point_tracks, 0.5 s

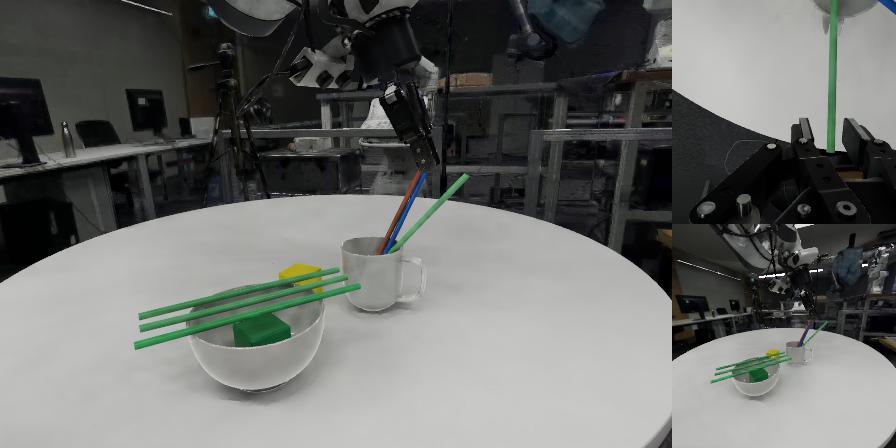R 116 -81 517, 39 91 11, 38 -27 89, 30. Camera 300, -4 -96 -28
0: (392.6, 68.3, 0.504)
1: (424.8, 162.4, 0.495)
2: (431.9, 157.1, 0.540)

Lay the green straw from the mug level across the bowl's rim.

0: (405.9, 76.3, 0.517)
1: (440.1, 166.7, 0.503)
2: (448.0, 161.2, 0.547)
